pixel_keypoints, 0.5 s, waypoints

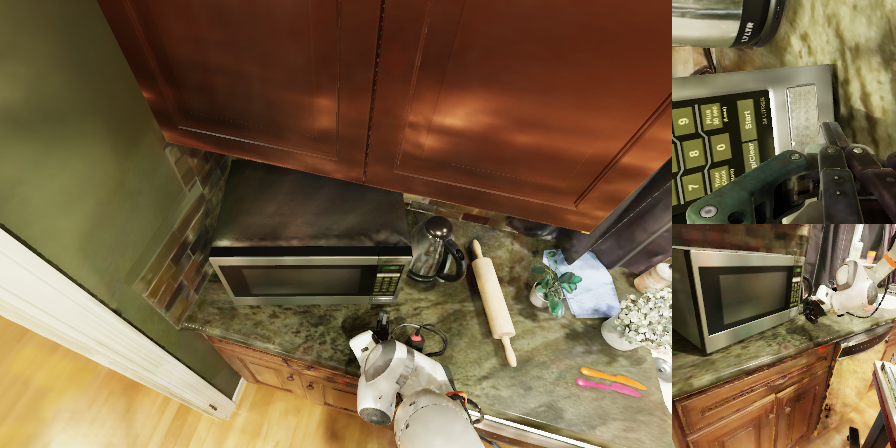R 142 269 1038, 18 -41 89, -11 89 43, 0. Camera 1054, 1 -59 -81

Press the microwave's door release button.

R544653535547610532545618532
